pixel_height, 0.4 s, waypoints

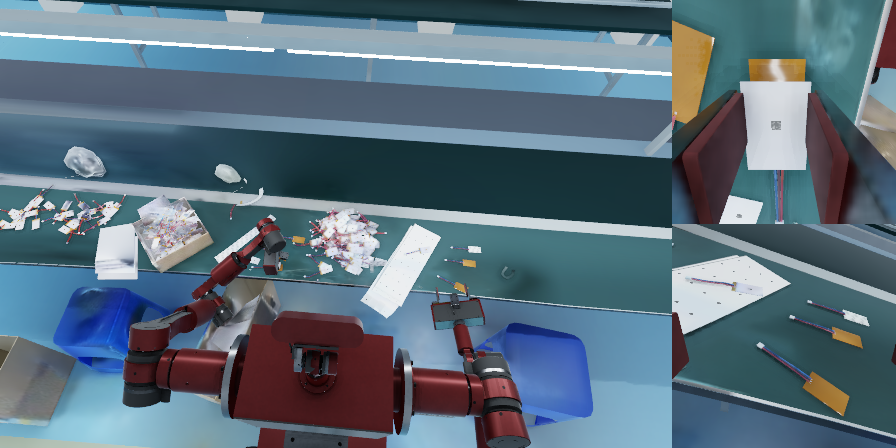R 421 1214 494, 8 35 93, 96 -29 3, 92. L -222 1299 634, -1 100 1, -1 1 -100, 26. Camera 1335, 1 84 53, 100 -1 0

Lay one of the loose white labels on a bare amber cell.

R451290122500500500500 L277264034500499500496
